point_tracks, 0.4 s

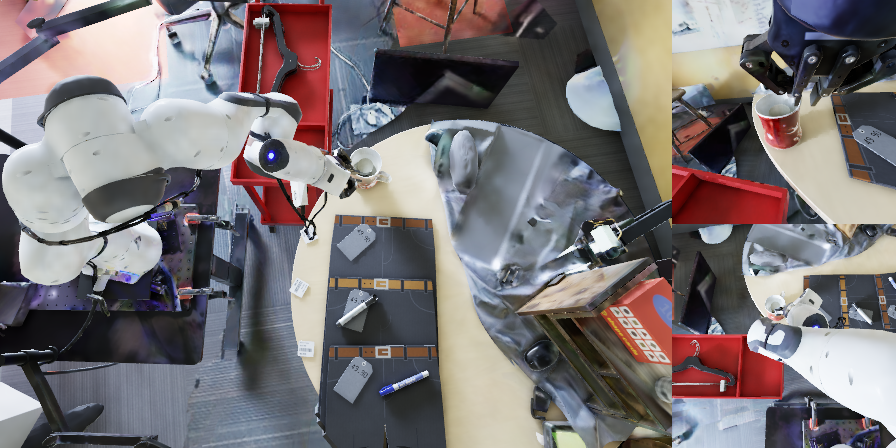R 54 -127 1143, 53 3 84, 16 98 -14, 22. Camera 1197, 0 -24 -97
0: (332.0, 171.0, 1.041)
1: (354.7, 169.7, 1.146)
2: (357.2, 184.6, 1.140)

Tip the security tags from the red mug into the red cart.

0: (335.1, 169.6, 1.036)
1: (358.2, 168.2, 1.139)
2: (360.9, 183.1, 1.133)
